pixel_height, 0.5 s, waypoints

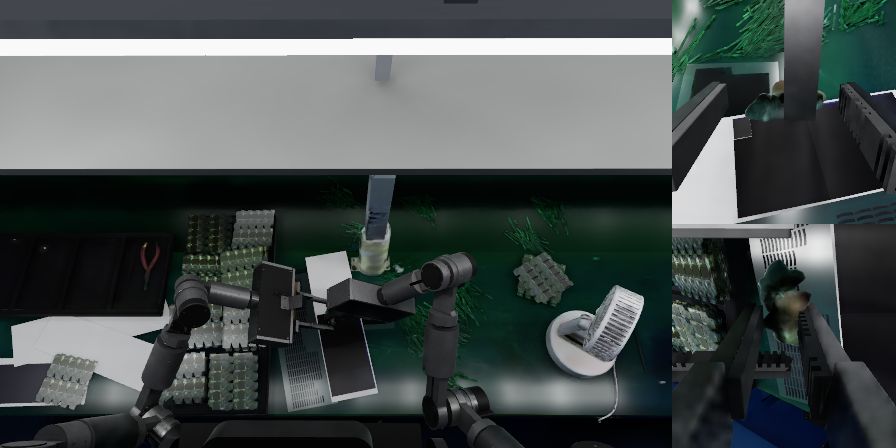R -10 1027 304, -57 82 1, 82 57 0, 16. L -22 1030 311, 82 57 0, 0 0 -100, 51. Camera 1169, 0 89 46, 100 0 0

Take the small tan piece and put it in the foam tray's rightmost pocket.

R333317142500500500484 L330316134500499500449
